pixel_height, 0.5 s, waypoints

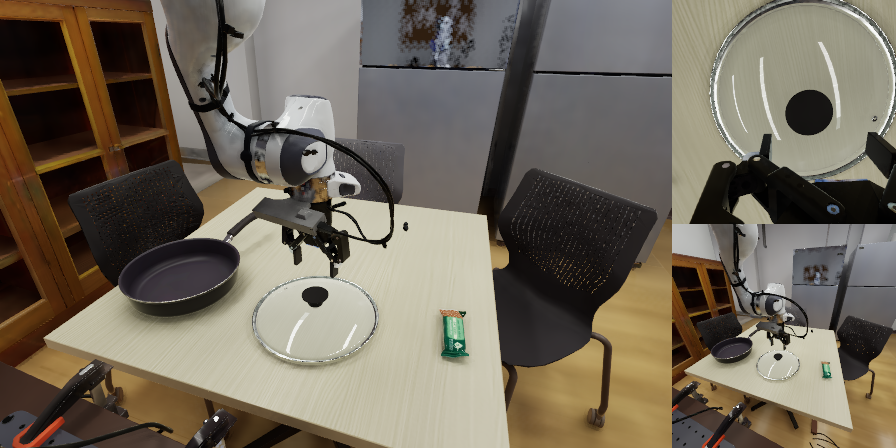R -45 427 625, 0 100 -1, -85 0 52, 87. Camera 552, 0 46 89, 100 1 0

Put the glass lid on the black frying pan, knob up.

R315299055500501500500
